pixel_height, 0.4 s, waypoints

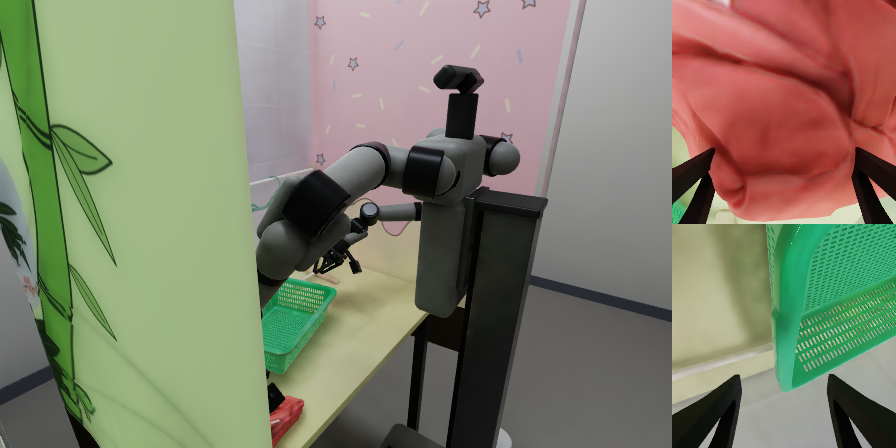R -55 561 1086, -62 76 -17, -33 -46 -82, 54. L -215 629 597, -18 98 7, -53 -4 -85, 82. Camera 703, 0 34 94, 100 0 0

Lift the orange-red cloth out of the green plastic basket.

R319270142500500500502 L235405074500500500508
